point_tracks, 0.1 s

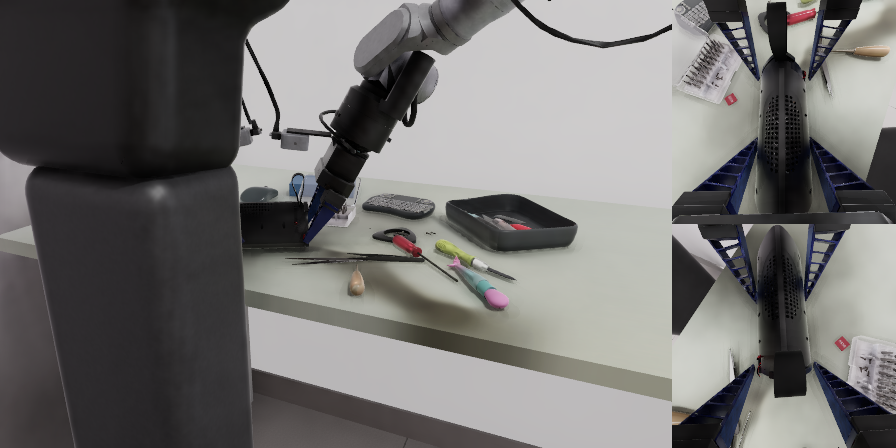R -47 7 829, -53 81 23, -7 -32 94, 85. L -152 9 821, 61 73 31, 9 33 -94, 73. Camera 300, 0 -95 -32
0: (346.4, 165.9, 0.801)
1: (307.4, 239.2, 0.780)
2: (306.1, 218.1, 0.879)
10: (189.3, 172.8, 0.784)
11: (238.8, 240.0, 0.778)
12: (243.7, 220.3, 0.865)

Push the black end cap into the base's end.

0: (348.3, 163.4, 0.800)
1: (309.6, 237.1, 0.778)
2: (307.7, 216.0, 0.877)
10: (189.3, 172.8, 0.783)
11: (240.0, 235.5, 0.796)
12: (242.7, 224.2, 0.846)
